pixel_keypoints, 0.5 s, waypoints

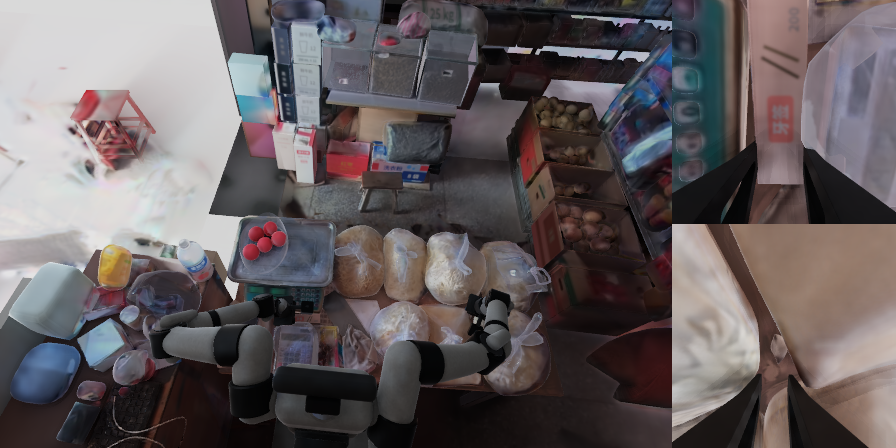R 519 324 1340, 5 34 94, -92 -36 18, 20. L -162 347 1313, 24 54 81, 1 83 -55, 33. Camera 1318, 2 -55 -83

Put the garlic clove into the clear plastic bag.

R647623501642634500630626502 L444624500456649503456632498
